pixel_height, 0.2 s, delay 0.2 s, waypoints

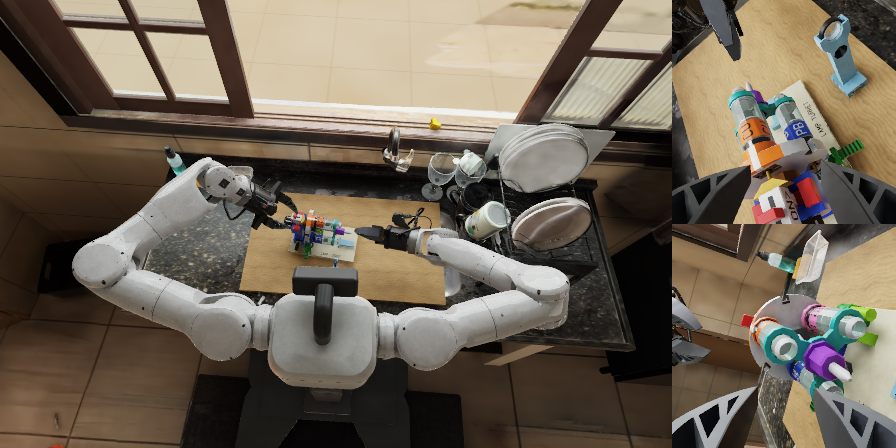R 83 1050 523, -94 20 29, 27 93 24, 32. L -122 982 540, 67 74 -4, -50 41 -76, 50. Camera 1209, 1 88 47, 100 -1 0

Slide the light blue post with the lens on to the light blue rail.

R359236162512500488506 L295220239509509510492
